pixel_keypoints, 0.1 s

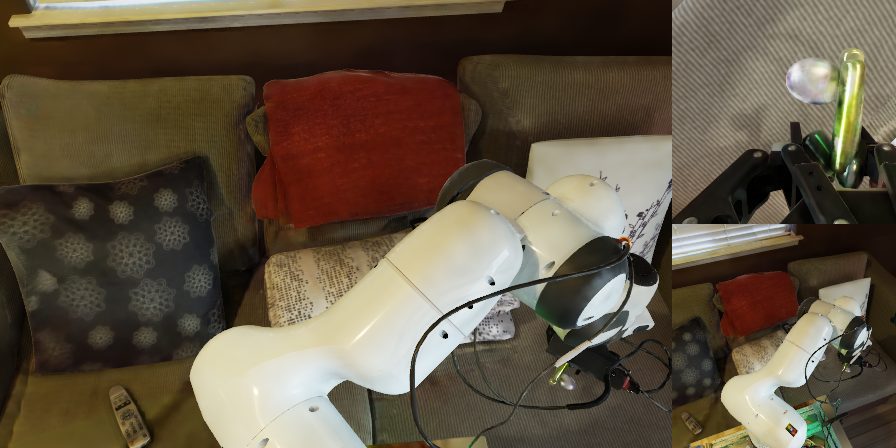R 477 285 1184, 0 64 77, -82 -43 36, 39. Camera 1260, 0 -64 -77

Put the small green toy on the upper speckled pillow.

R741628469727679478717672465
